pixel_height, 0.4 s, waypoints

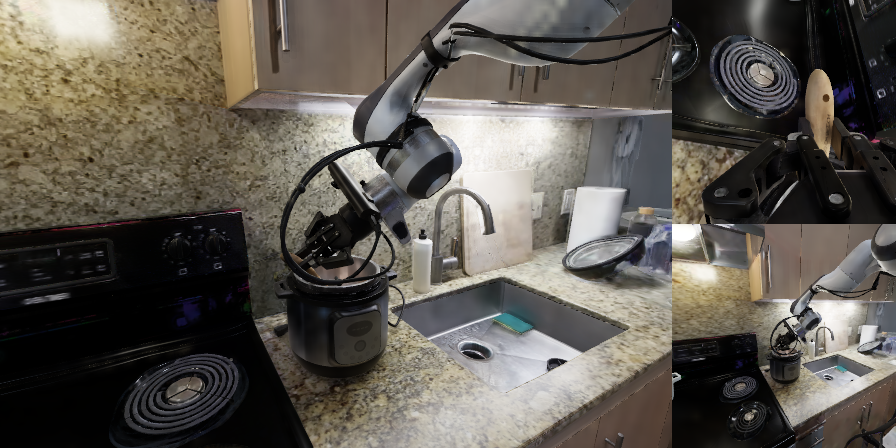R -71 216 576, -81 58 -8, -41 -47 78, 23. Camera 490, 0 24 97, 100 2 0

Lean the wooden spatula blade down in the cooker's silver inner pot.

R302261273497498504477
